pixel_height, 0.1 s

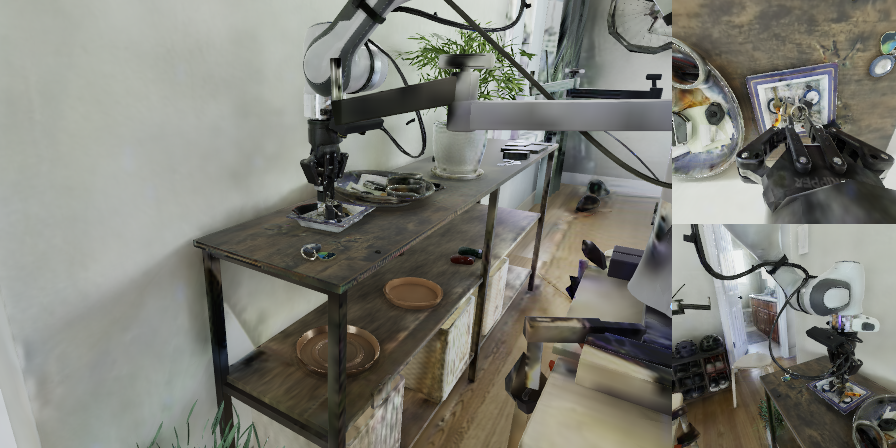R -22 261 972, 1 100 0, -64 0 -77, 25. Camera 322, 0 32 95, 100 0 0

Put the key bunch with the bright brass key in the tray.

R325197056500500501515
